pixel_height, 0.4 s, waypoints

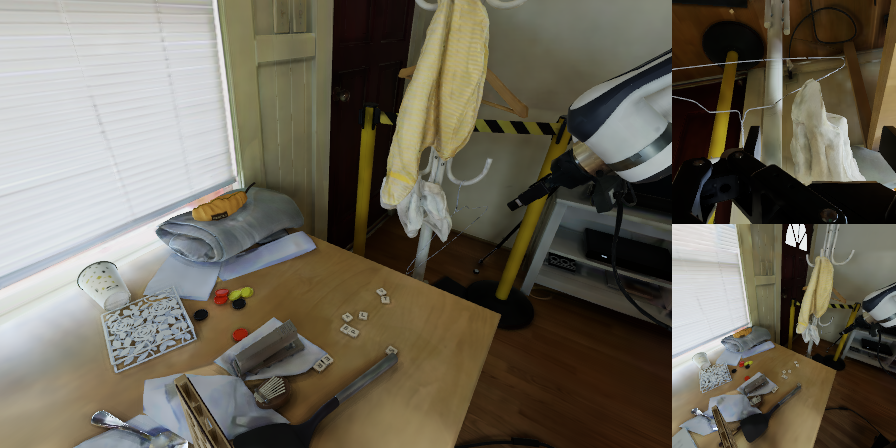R 453 381 749, -39 81 44, -74 1 -68, 88. Camera 616, 2 52 85, 100 -4 0

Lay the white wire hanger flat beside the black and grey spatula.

R483208151537493522500
